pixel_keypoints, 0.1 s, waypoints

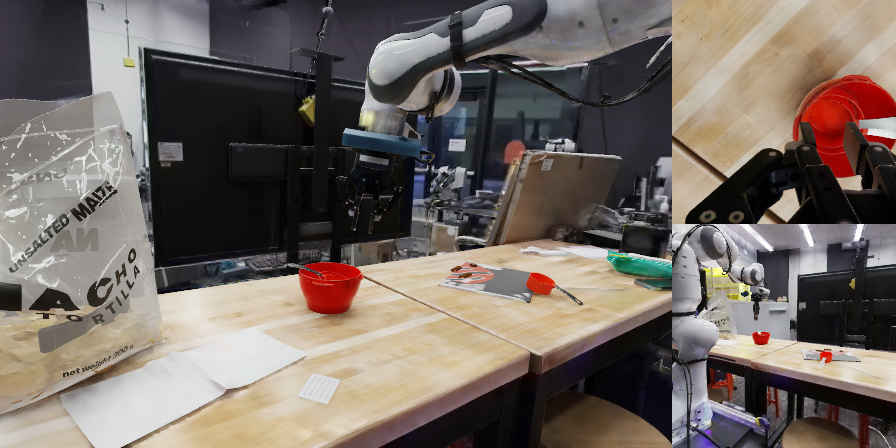R 53 2 777, -17 97 16, -97 -19 12, 28. Camera 330, 4 -98 -17

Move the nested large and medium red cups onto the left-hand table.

R533417536531506524513499535
